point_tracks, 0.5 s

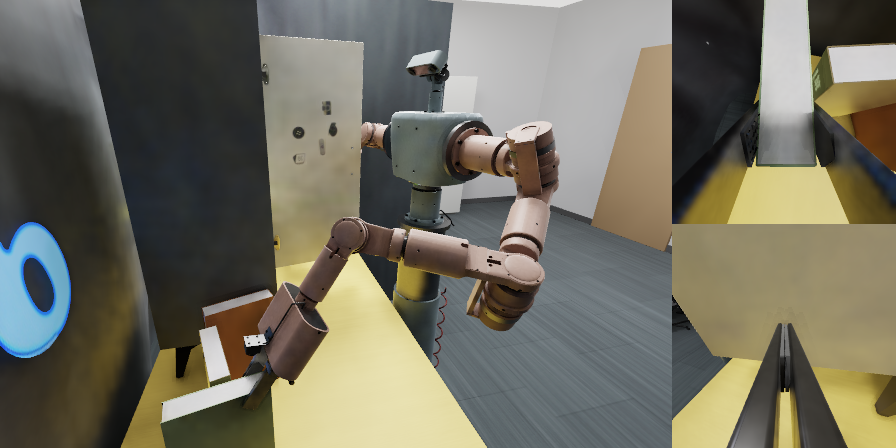R -76 35 1336, 50 49 -72, -86 18 -47, 0. L -150 291 570, -53 85 6, -40 -31 86, 39. Camera 722, 0 -94 -34
0: (304.8, 218.6, 1.422)
1: (319.5, 232.2, 1.341)
2: (315.2, 233.1, 1.331)
10: (285.6, 334.1, 0.563)
11: (247.1, 378.8, 0.595)
12: (253.1, 404.1, 0.545)

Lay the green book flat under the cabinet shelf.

0: (304.8, 218.7, 1.422)
1: (319.5, 232.2, 1.341)
2: (315.2, 233.2, 1.331)
10: (312.8, 331.6, 0.546)
11: (269.2, 384.0, 0.558)
12: (270.2, 392.4, 0.539)
